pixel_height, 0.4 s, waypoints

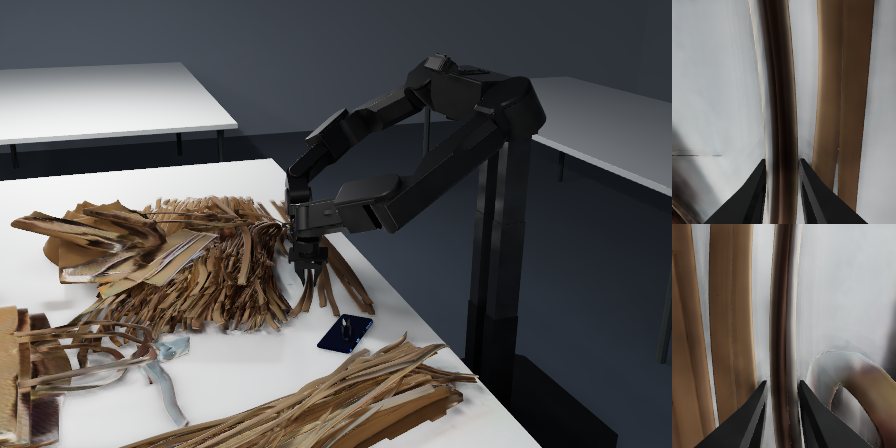R -99 826 2021, 7 94 -32, -97 0 -22, 25. L -71 826 1810, 1 99 14, 100 -1 -1, 24. Camera 839, 0 34 94, 100 0 0

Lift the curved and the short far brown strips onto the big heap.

R305251016499501499475 L311283013500501501476
